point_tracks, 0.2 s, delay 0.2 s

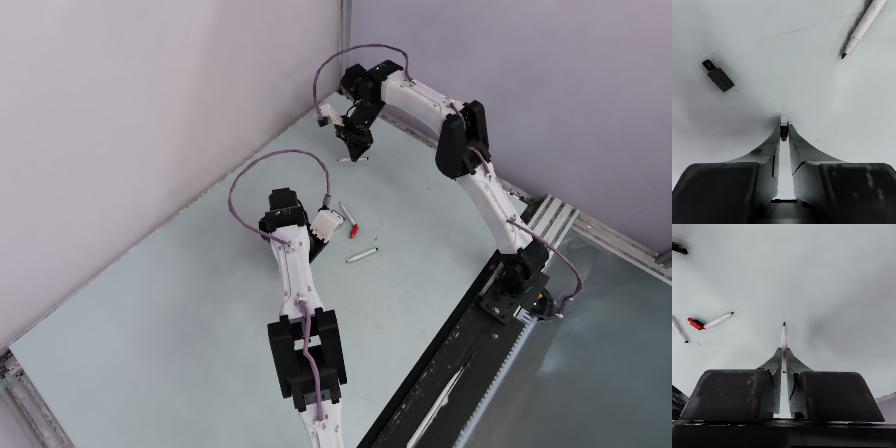R 45 -189 1007, -46 61 65, -11 -76 64, 8. L -78 102 879, 22 29 93, 73 58 -36, 12. Camera 834, 0 -51 -86
0: (375.2, 121.4, 0.929)
1: (352.9, 159.0, 0.998)
2: (351.5, 152.6, 1.016)
10: (286.2, 255.7, 0.768)
11: (308.2, 270.1, 0.874)
12: (299.0, 262.0, 0.885)

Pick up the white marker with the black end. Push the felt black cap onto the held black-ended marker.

0: (376.0, 115.7, 0.913)
1: (351.4, 152.5, 0.983)
2: (350.3, 147.7, 0.995)
10: (284.9, 253.3, 0.752)
11: (305.2, 266.1, 0.862)
12: (299.2, 260.9, 0.868)
